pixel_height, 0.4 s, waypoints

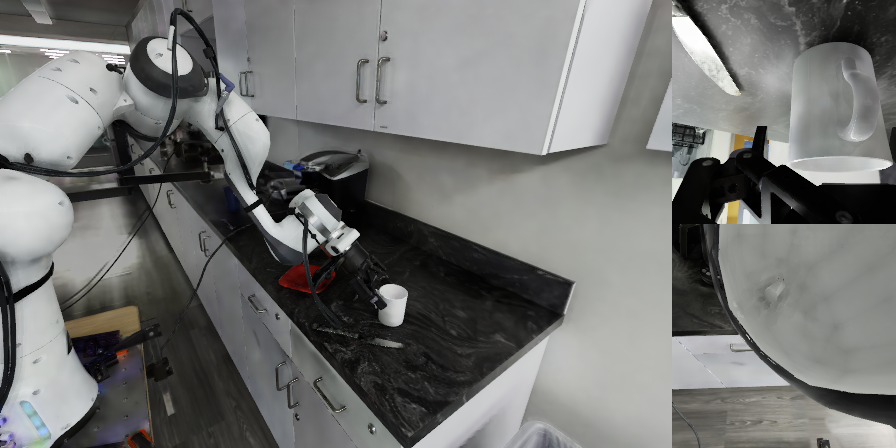R 146 479 705, 68 67 -29, 38 2 93, 88. Camera 545, 1 37 93, 100 -2 0

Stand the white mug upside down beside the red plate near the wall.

R393303052502501499499
